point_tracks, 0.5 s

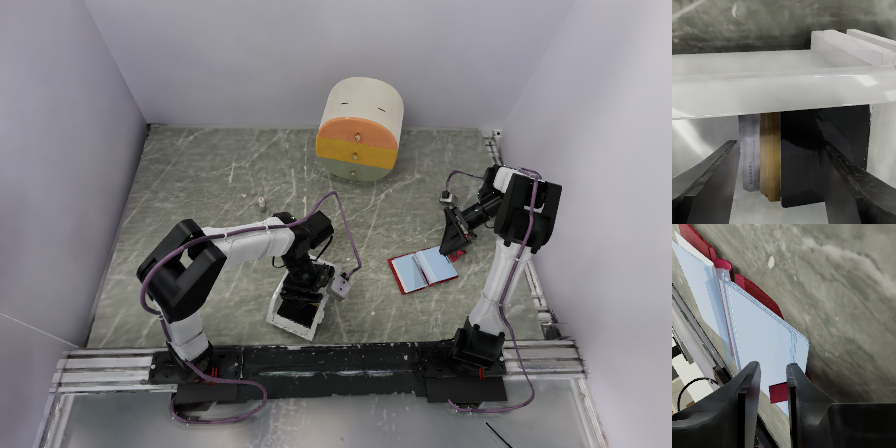R 292 68 1043, -77 53 35, 54 25 80, 18. L -78 183 944, 28 75 60, -35 66 -66, 45. Camera 938, 4 -51 -86
0: (483.5, 226.0, 1.001)
1: (441.2, 247.7, 1.028)
2: (445.6, 250.5, 1.059)
10: (287.0, 265.0, 0.872)
11: (298.7, 309.1, 0.923)
12: (309.5, 288.2, 0.966)

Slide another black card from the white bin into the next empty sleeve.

0: (483.5, 226.0, 1.001)
1: (441.1, 247.6, 1.027)
2: (445.6, 250.5, 1.059)
10: (289.5, 261.0, 0.885)
11: (299.9, 305.5, 0.932)
12: (309.3, 288.1, 0.973)
